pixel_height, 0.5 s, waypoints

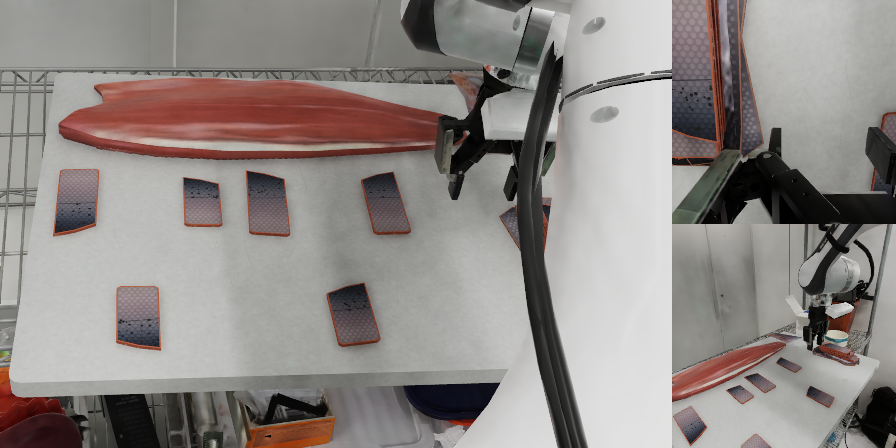R 253 644 845, -2 100 2, -99 -1 -14, 64. Camera 744, 8 64 76, 99 -13 0

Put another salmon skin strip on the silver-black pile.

R399187069497500498499
